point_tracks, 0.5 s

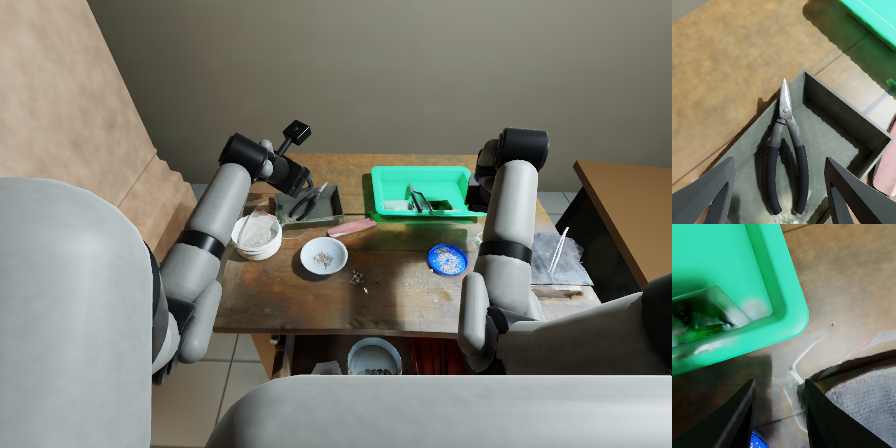R 318 -33 716, 15 29 94, 95 22 -22, 31. L -83 -99 765, 42 12 90, 77 48 -42, 57. Base. Camera 584, 0 -69 -72
0: (500.8, 186.4, 0.603)
1: (470.9, 206.2, 0.722)
2: (495.8, 211.2, 0.711)
10: (268.5, 166.5, 0.657)
11: (312.1, 188.2, 0.749)
12: (288.1, 173.9, 0.782)
base: (0.000, 0.000, 0.000)

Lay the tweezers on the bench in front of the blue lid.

0: (529.2, 196.8, 0.582)
1: (497.8, 214.4, 0.701)
2: (524.6, 222.0, 0.685)
10: (269.4, 165.9, 0.657)
11: (313.3, 187.8, 0.748)
12: (289.1, 173.3, 0.781)
